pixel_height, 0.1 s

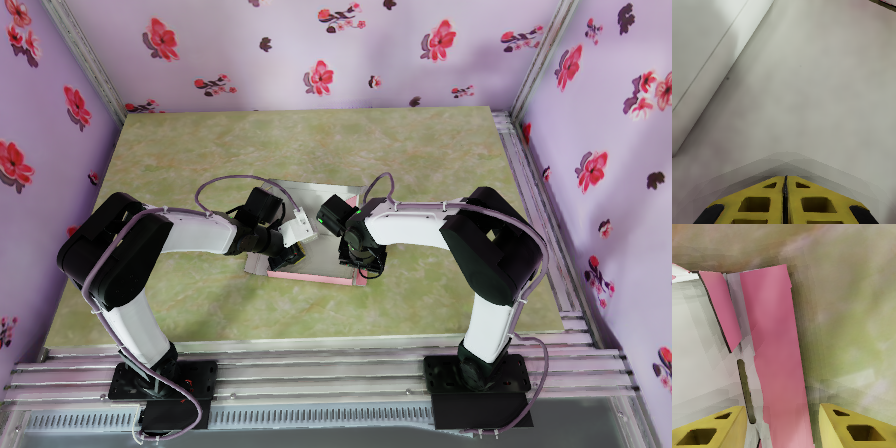R 55 827 434, 5 97 25, 97 1 -25, 35. L -89 833 462, 55 80 23, 37 1 -93, 0. Camera 848, -1 84 54, 100 1 0

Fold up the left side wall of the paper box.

R363261022500500500501 L298256008497499504500
